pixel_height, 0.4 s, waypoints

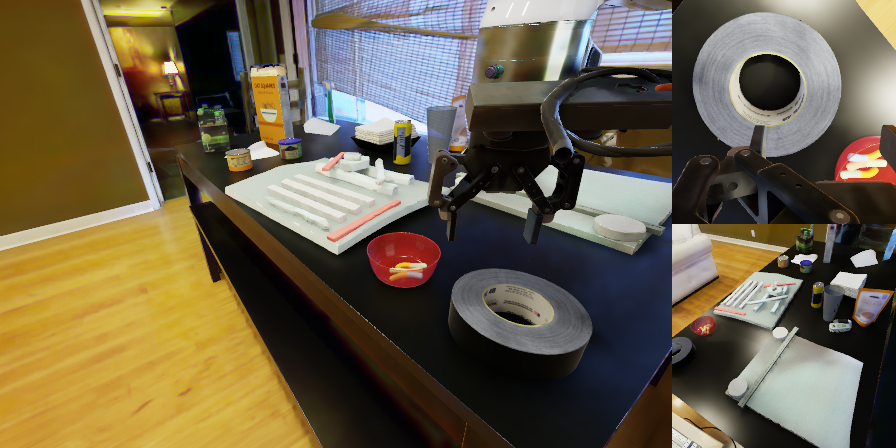R 171 202 336, -1 100 0, -98 -1 18, 83. Camera 337, -3 46 89, 100 6 0

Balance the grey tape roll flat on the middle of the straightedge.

R477251122499502499499
